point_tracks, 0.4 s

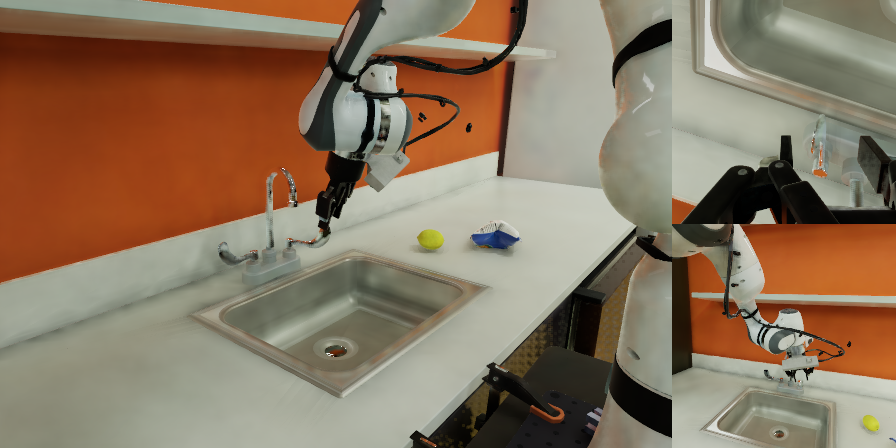R -13 -10 1043, -22 77 59, -44 46 -77, 52. Camera 526, 0 -96 -29
0: (343.1, 171.1, 0.972)
1: (337.3, 211.5, 1.071)
2: (321.8, 227.0, 1.016)

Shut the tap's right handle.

0: (340.2, 187.5, 1.007)
1: (333.5, 224.8, 1.106)
2: (321.7, 241.9, 1.050)
